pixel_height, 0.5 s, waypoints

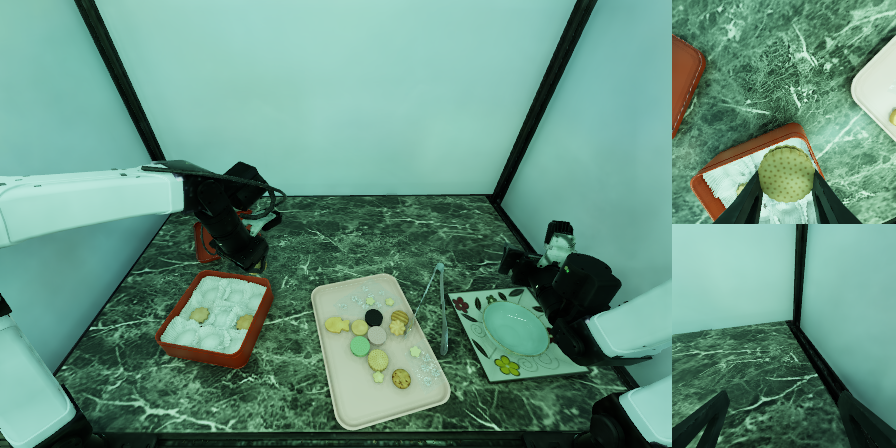R 436 457 438, 24 15 96, 97 2 -25, 94. L -185 460 406, 12 97 20, 84 1 -55, 43. Camera 580, 0 65 76, 100 1 0

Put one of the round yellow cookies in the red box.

R530251123500500500500 L222273106502507498489
